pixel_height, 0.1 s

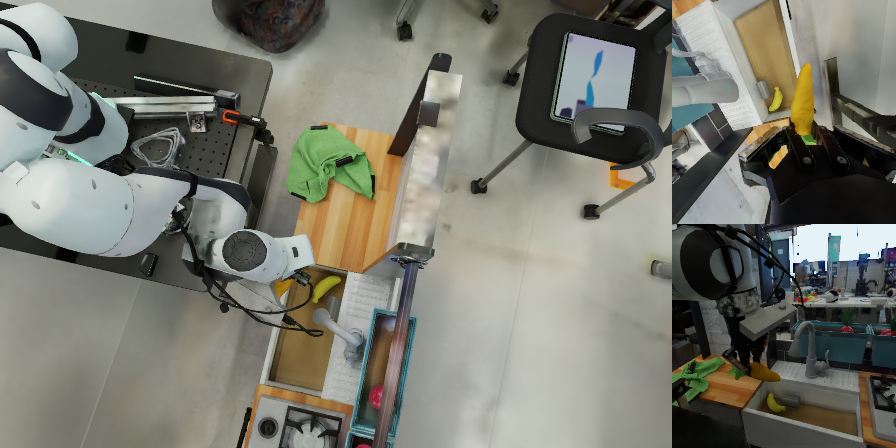R -108 1101 105, 13 99 0, -87 11 48, 27. Camera 1227, 0 98 19, 100 0 0

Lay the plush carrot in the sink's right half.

R286286122500488500473
